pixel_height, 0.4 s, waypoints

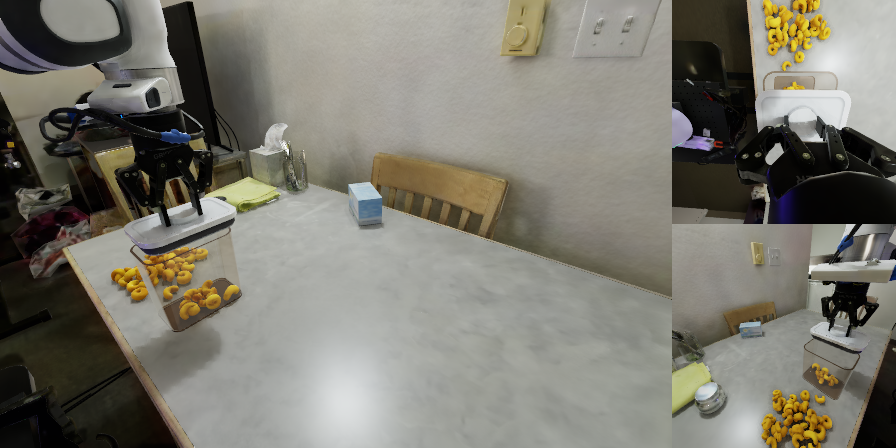R -265 227 491, -1 100 0, 68 0 73, 50. Camera 440, -2 46 89, 100 4 0

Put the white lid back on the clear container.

R179213208500500500460
